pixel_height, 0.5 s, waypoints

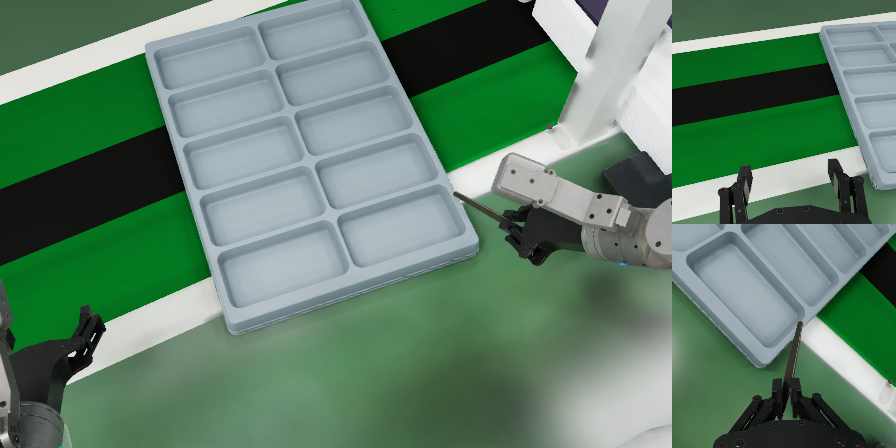R 209 772 410, -46 75 48, 38 -32 87, 8. L -284 678 242, -22 55 81, 96 -4 29, 72. Camera 873, 0 88 47, 100 0 0

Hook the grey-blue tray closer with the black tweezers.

R547219085506531526492
